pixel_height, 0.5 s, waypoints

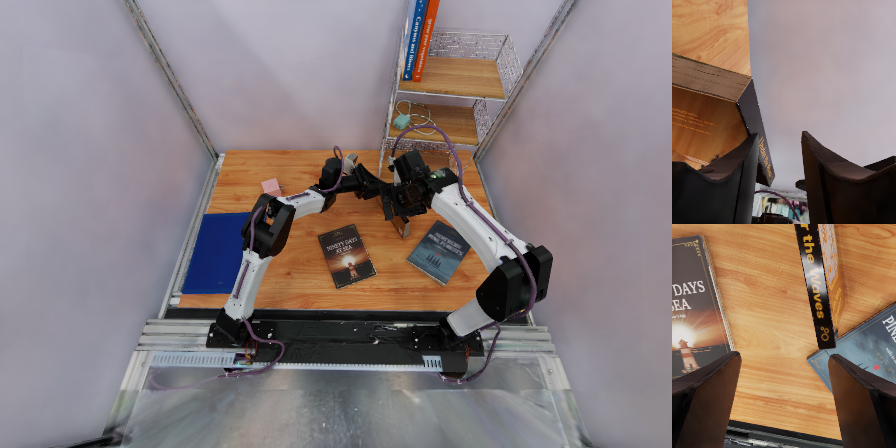R 182 687 440, -12 89 44, 98 3 20, 64. L 151 719 570, 95 15 28, 15 -99 3, 27. Camera 864, -1 86 51, 100 1 0

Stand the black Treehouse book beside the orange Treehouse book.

R408212166507475489491 L383190126495499504501
